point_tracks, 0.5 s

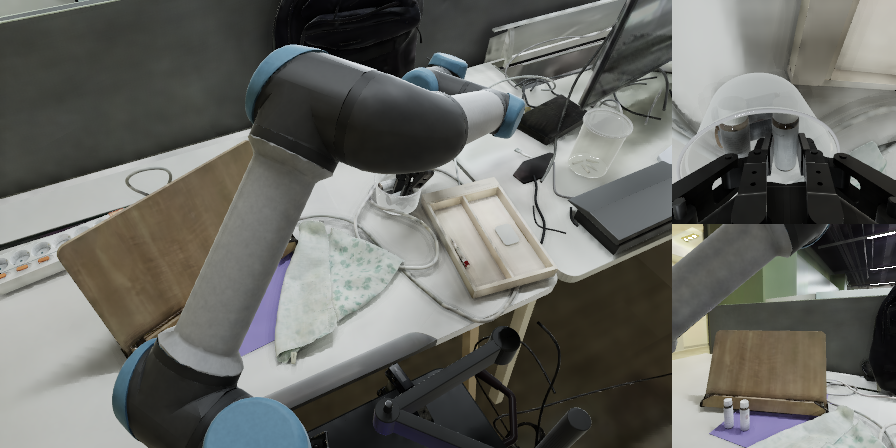R 151 -78 1158, -27 84 47, 41 54 -73, 21. Camera 875, 0 -66 -75
0: (420.5, 141.5, 1.102)
1: (397.8, 185.5, 1.173)
2: (407.0, 194.3, 1.143)

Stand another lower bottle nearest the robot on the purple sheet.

0: (421.4, 113.3, 1.061)
1: (400.3, 162.8, 1.124)
2: (404.9, 166.9, 1.110)
